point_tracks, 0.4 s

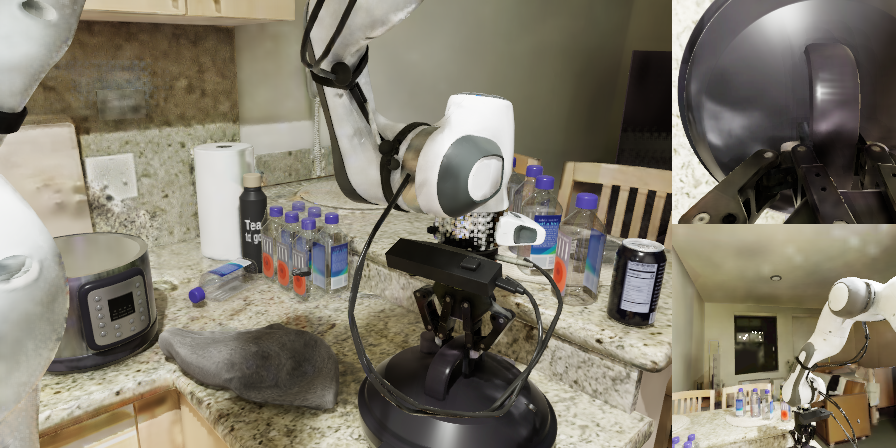R 164 183 718, -2 96 29, -77 -19 61, 29. Camera 495, 0 -96 -29
0: (464.9, 276.4, 0.684)
1: (474.2, 365.3, 0.703)
2: (441.1, 352.5, 0.733)

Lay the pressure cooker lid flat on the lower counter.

0: (466.9, 280.2, 0.679)
1: (466.8, 365.1, 0.708)
2: (453.2, 359.9, 0.721)
